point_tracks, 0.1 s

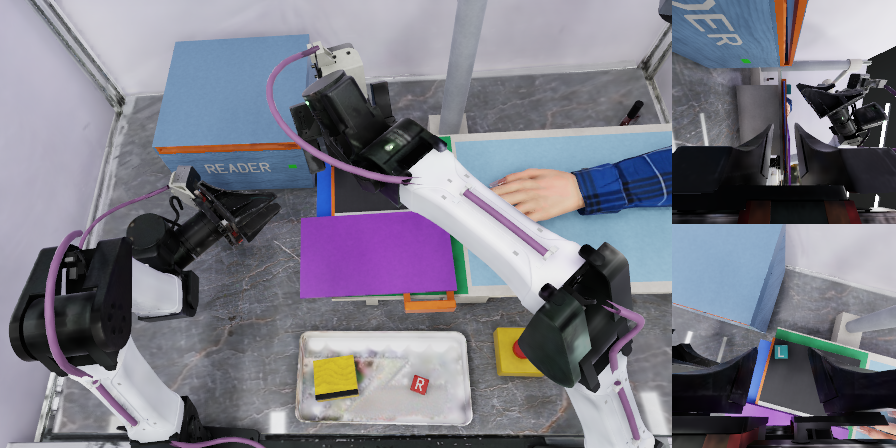R 13 -133 773, -16 -43 89, 96 -28 4, 80. L -111 -35 807, 74 -64 23, -9 -43 -90, 31. Camera 835, -10 -44 -89
0: (360.2, 163.4, 0.666)
1: (313.4, 147.6, 0.771)
2: (374.8, 130.1, 0.775)
10: (209.6, 250.2, 0.780)
11: (264.5, 194.9, 0.784)
12: (271.3, 209.6, 0.830)

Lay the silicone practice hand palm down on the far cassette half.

0: (371.0, 151.2, 0.636)
1: (318.0, 143.2, 0.741)
2: (380.3, 119.0, 0.747)
10: (209.5, 250.1, 0.780)
11: (264.4, 194.7, 0.784)
12: (271.4, 209.6, 0.831)
